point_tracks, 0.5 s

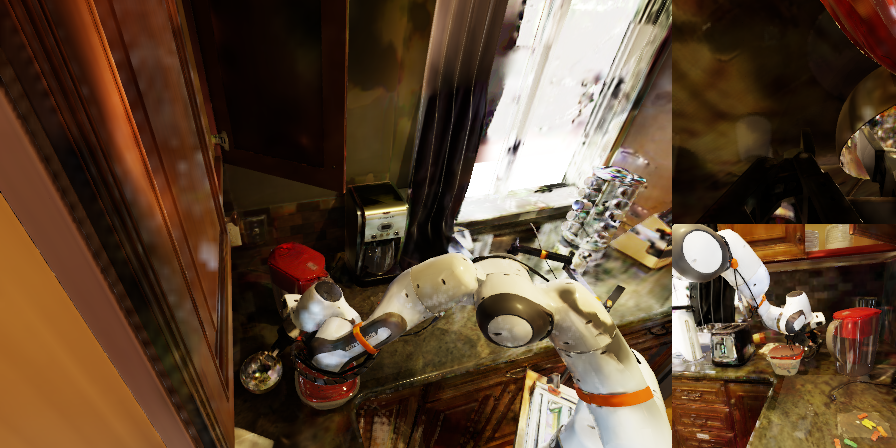R -194 390 976, -52 66 53, -36 40 -85, 35. Camera 922, 0 -83 -56
0: (289.8, 333.8, 0.913)
1: (276.7, 346.4, 1.000)
2: (267.2, 359.7, 0.953)

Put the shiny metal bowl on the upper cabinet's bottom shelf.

0: (289.3, 333.5, 0.912)
1: (273.4, 350.3, 0.985)
2: (270.0, 355.2, 0.968)
